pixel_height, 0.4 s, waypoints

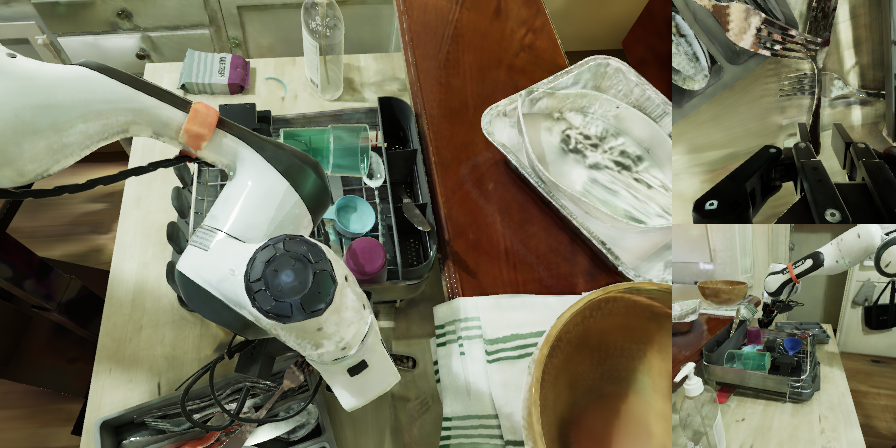R 32 677 155, 20 98 7, 26 -12 96, 22. Camera 752, 0 89 46, 100 0 0

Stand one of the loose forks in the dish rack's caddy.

R367353027506502497501
